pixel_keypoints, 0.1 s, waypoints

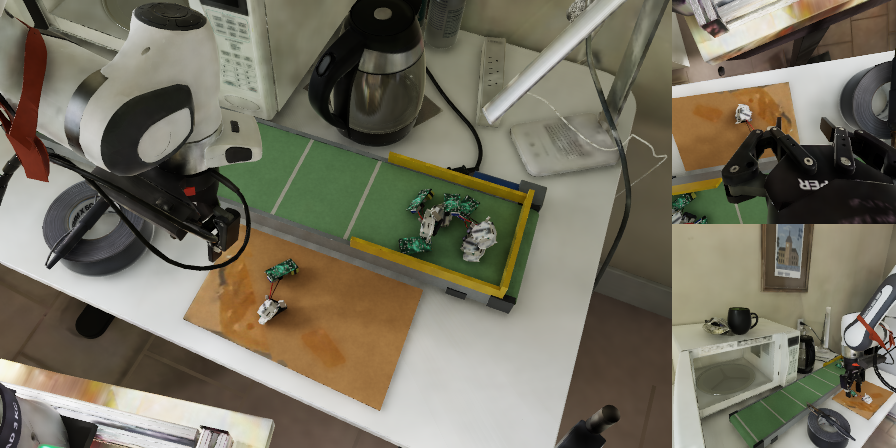R -194 27 836, -10 67 73, -84 -45 31, 66. Camera 818, 0 -53 -85

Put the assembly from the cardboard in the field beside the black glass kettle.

R394466481423578484373536483
